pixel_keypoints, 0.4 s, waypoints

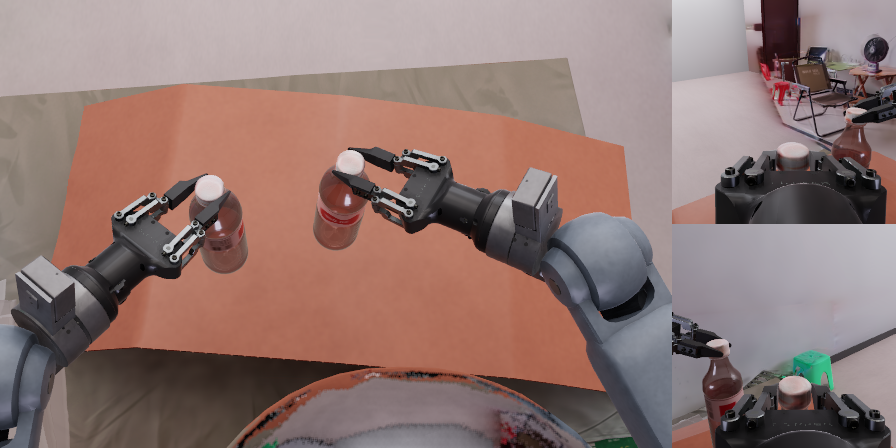R 14 -70 815, -84 -37 41, 52 -78 36, 33. L -141 -40 796, 57 -60 56, 79 58 -19, 33. Camera 1186, 0 -35 -94

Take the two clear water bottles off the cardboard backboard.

R707633445617540472629524455 L239667459317543469301531460
